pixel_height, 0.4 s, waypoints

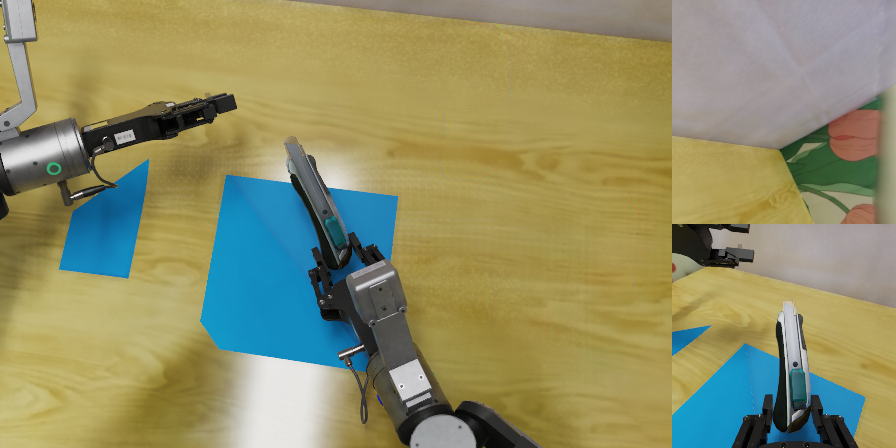R 2 909 200, -38 41 83, 92 5 39, 35. L -120 816 336, 93 12 35, 28 -84 -46, 39. Camera 981, 0 97 25, 100 0 0

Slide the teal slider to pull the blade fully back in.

R334300042484490487465 L218101167500500499501
